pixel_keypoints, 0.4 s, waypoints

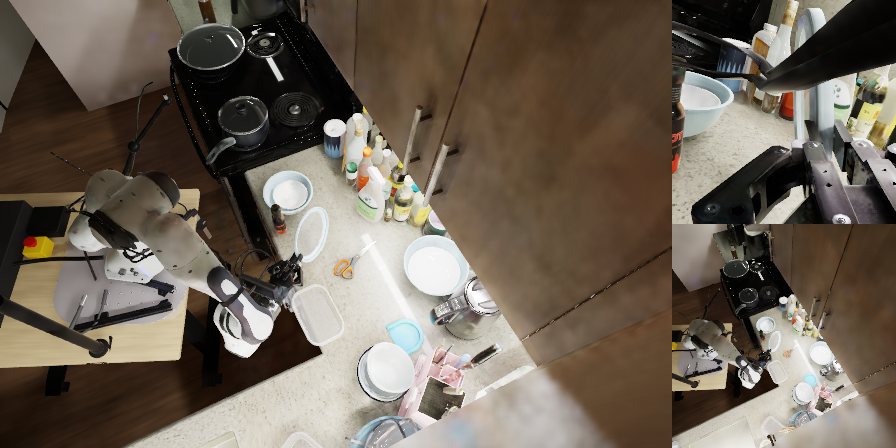R -124 106 1378, 46 -78 43, 85 25 -46, 16. Camera 1432, 0 -47 -88

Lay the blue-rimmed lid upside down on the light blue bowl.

R455590505466539501472543514
